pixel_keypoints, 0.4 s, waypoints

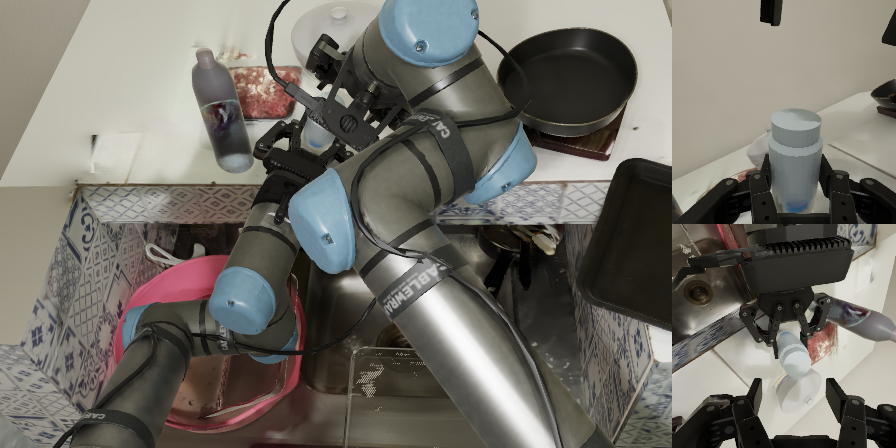R 15 -155 886, -23 5 97, -82 -55 -16, 68. L -17 -140 1004, 32 -78 54, 91 40 4, 48. Camera 1169, -9 -62 -78

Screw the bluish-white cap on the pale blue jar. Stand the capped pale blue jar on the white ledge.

R561266480561338483499272482 L468434496501360514480352519
